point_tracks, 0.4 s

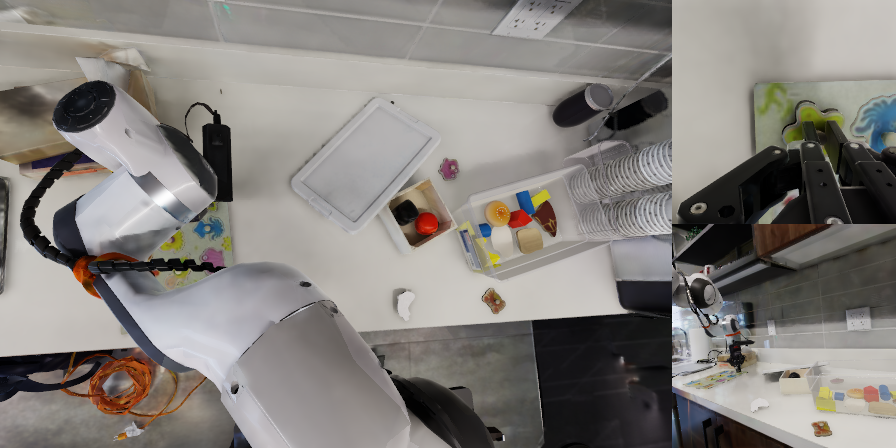R -277 -50 652, -2 21 98, 14 97 -20, 11. Camera 700, 17 -16 -97
0: (179.8, 181.0, 0.535)
1: (206.4, 193.6, 0.655)
2: (207.1, 207.4, 0.649)

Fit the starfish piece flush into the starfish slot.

0: (178.8, 181.0, 0.534)
1: (206.0, 195.3, 0.654)
2: (206.5, 205.6, 0.649)
